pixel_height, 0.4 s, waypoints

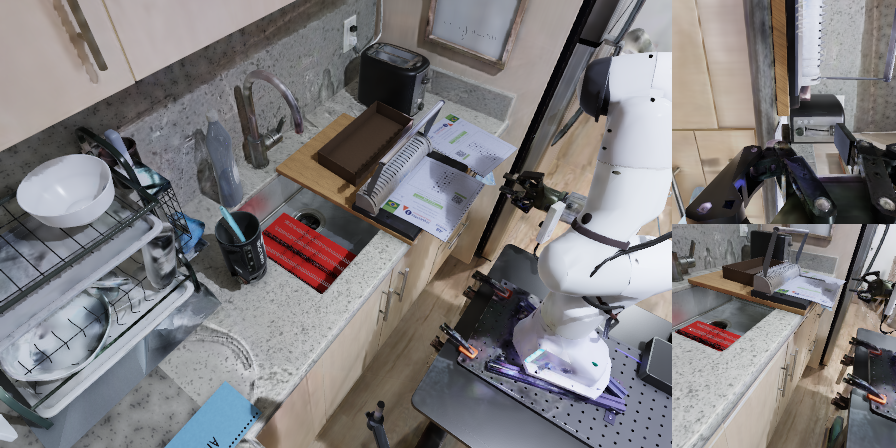R 507 873 890, -78 8 62, -4 -100 8, 46. Camera 1074, 0 77 64, 100 0 0

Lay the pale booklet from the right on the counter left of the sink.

R505172151509551503499
